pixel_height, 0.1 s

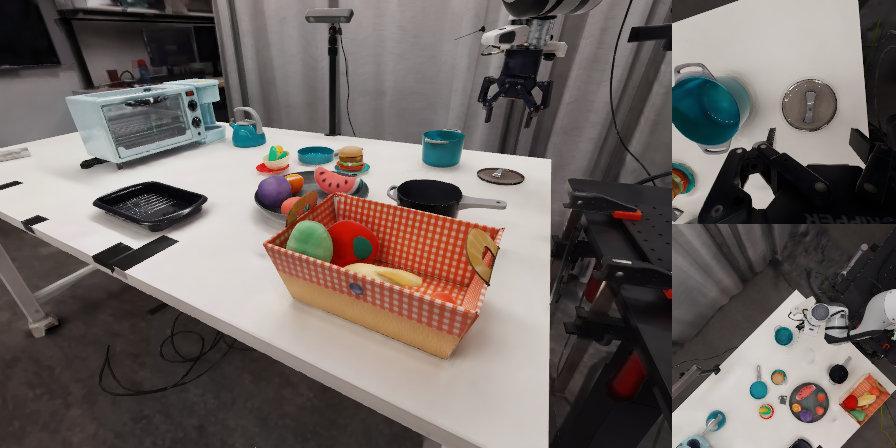R 403 193 804, -2 100 2, 72 2 -70, 88. Camera 322, -2 49 87, 100 3 0

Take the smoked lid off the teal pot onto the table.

R511127129499501497499
